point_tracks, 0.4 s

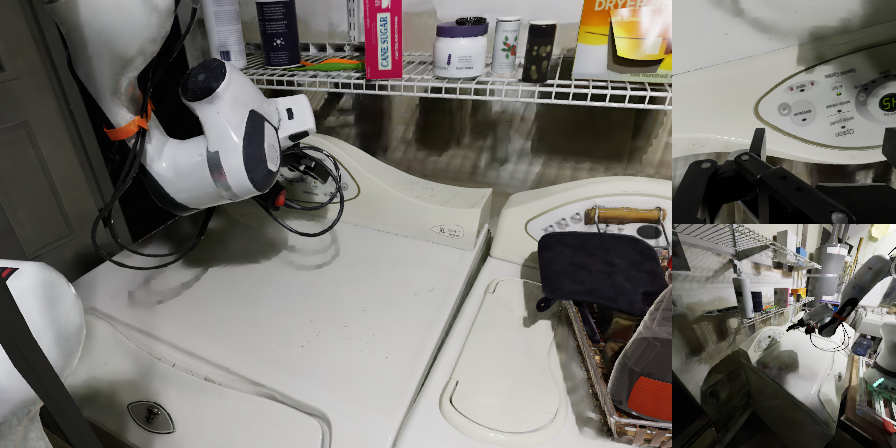R -58 -103 859, 33 24 92, -82 -42 40, 87. Camera 504, -6 -86 -51
0: (279.5, 147.4, 0.749)
1: (328.8, 182.0, 0.837)
2: (285.7, 161.6, 0.880)

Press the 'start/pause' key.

0: (278.6, 147.6, 0.747)
1: (327.9, 182.3, 0.836)
2: (284.6, 162.0, 0.879)
